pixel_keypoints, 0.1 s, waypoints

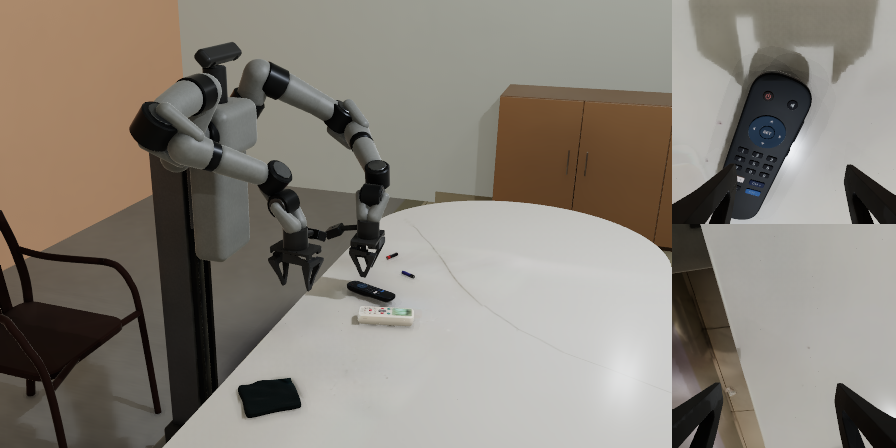R -91 136 1688, 0 94 34, 88 16 -45, 64. L 79 113 1890, -2 93 37, 30 -34 89, 62. Camera 822, 0 -94 -34

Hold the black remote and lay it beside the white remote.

R459516500443582501477594500 L531504495537560495523579494
